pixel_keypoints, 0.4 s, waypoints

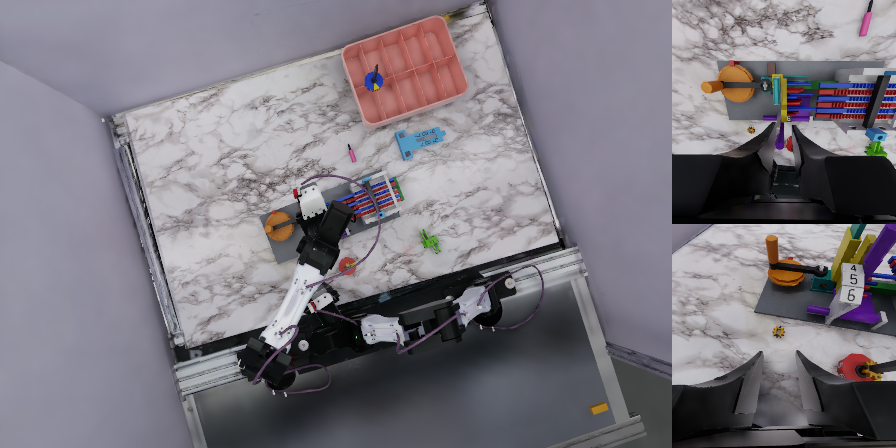R -72 165 1424, -54 -79 29, 83 -56 2, 47. L -43 4 1320, -18 -42 89, 92 -38 1, 22. Camera 1462, 0 -5 -100

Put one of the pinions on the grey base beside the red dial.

R489623509458579508474561509 L491534500492497500475508500
